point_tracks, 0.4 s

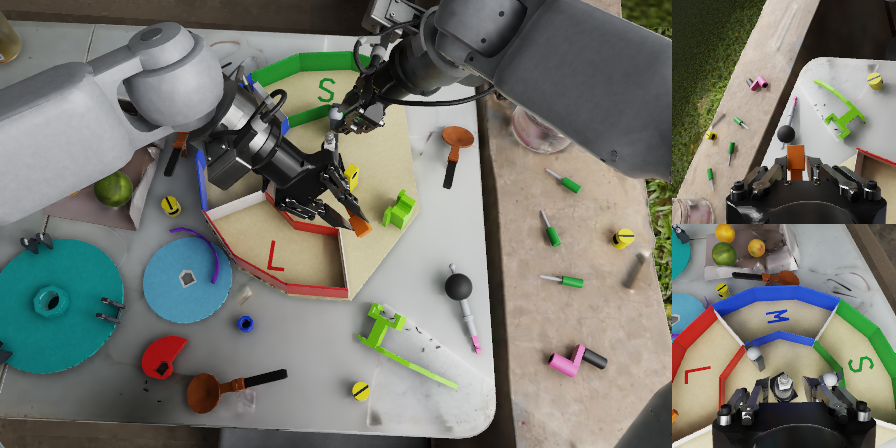R 4 -150 818, -49 19 85, 28 -89 36, 36. L 27 -3 740, 64 49 59, -76 54 37, 20. Camera 896, 0 -37 -93
0: (385.6, 86.9, 0.716)
1: (333.3, 135.8, 0.808)
2: (344.1, 103.8, 0.828)
10: (294.0, 172.0, 0.668)
11: (345.2, 230.3, 0.747)
12: (368.8, 213.7, 0.732)

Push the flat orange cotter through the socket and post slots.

0: (385.5, 86.8, 0.716)
1: (333.4, 135.4, 0.808)
2: (343.9, 104.0, 0.828)
10: (253.1, 114.8, 0.647)
11: (326.1, 162.9, 0.722)
12: (336.6, 153.7, 0.711)
